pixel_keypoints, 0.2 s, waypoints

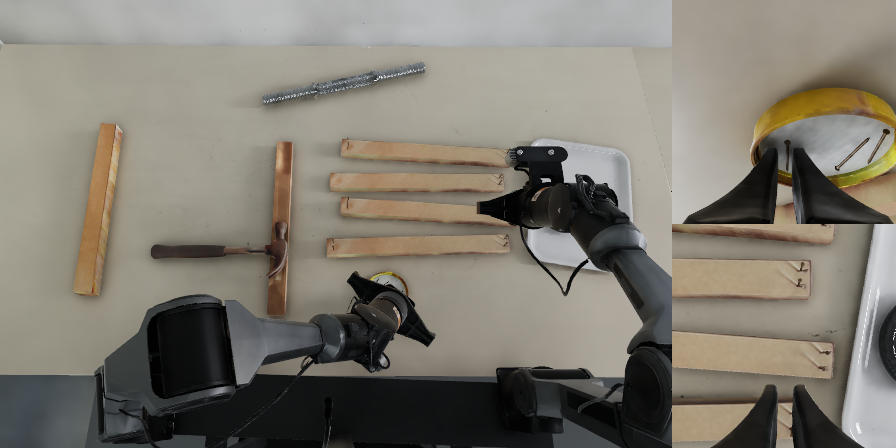R 305 -27 800, 1 -2 100, 100 0 -1, 9. L 109 133 833, 30 -6 95, -77 -60 20, 9. Camera 851, 0 -34 -94

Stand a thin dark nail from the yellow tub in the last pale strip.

R708474500670476500684476500 L547638501556607500564618502
